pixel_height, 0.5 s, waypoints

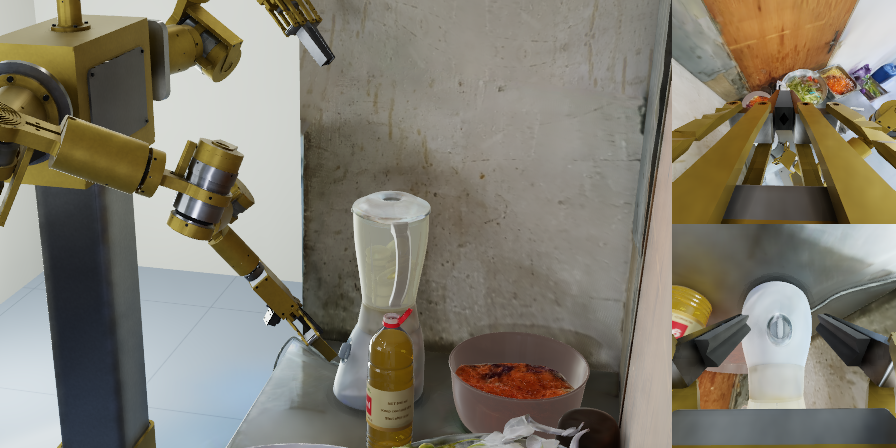R -19 942 1819, 59 79 20, -28 -3 96, 83. L -22 346 1740, 55 70 -46, -64 0 -77, 0. Camera 1060, 0 35 94, 100 0 0

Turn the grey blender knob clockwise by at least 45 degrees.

R329346119500500500456 L324057711500499501500
